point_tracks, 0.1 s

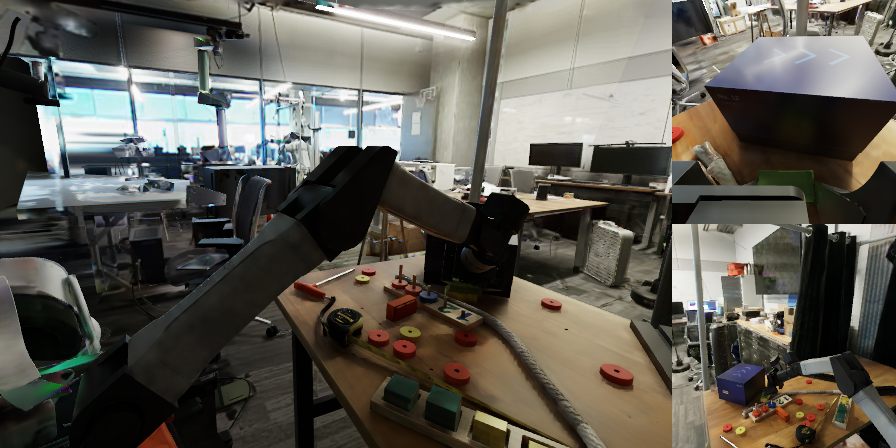R 274 128 703, 19 25 95, 96 14 -23, 60. Camera 316, 1 -98 -22
0: (477.6, 279.5, 0.589)
1: (445.6, 281.0, 0.713)
2: (485.4, 288.0, 0.694)

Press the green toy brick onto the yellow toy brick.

0: (473.7, 278.8, 0.595)
1: (451.8, 282.1, 0.714)
2: (471.3, 285.5, 0.705)
